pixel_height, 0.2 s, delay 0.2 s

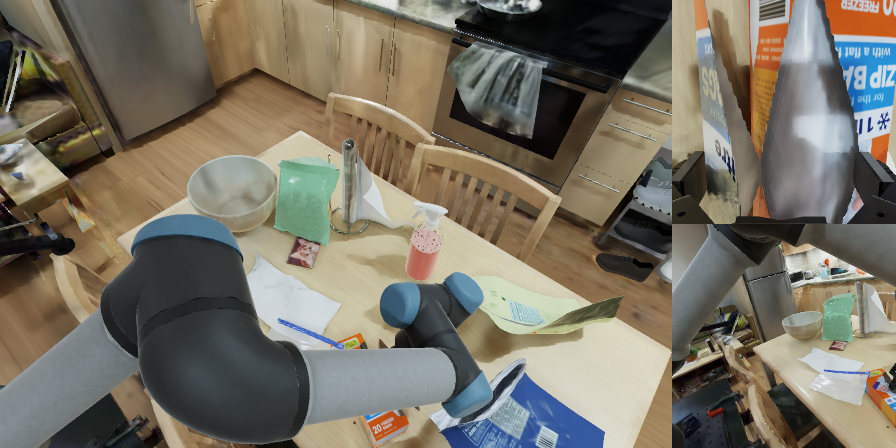R 100 875 335, -47 86 -22, -77 -52 -36, 85. Camera 917, 0 75 66, 100 0 0

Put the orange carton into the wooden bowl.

R375377058513500470501
